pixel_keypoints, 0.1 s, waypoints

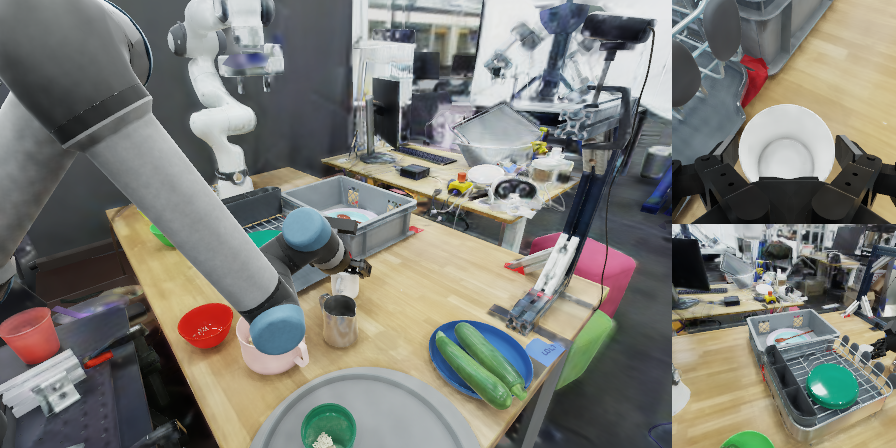R 23 117 819, 26 38 88, 94 12 -33, 85. Camera 532, -4 -90 -44

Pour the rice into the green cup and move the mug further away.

R486522400480543417525555410
